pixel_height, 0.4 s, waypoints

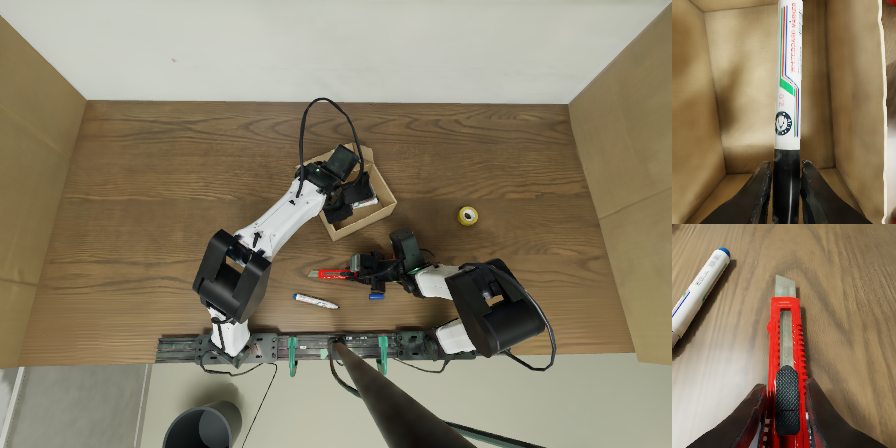R 69 880 151, -84 54 1, 1 0 100, 22. L 42 799 312, 28 95 15, 34 5 -94, 15. Camera 903, 3 95 32, 100 -3 0

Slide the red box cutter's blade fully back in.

R351274019500500500499 L345211077495500503485
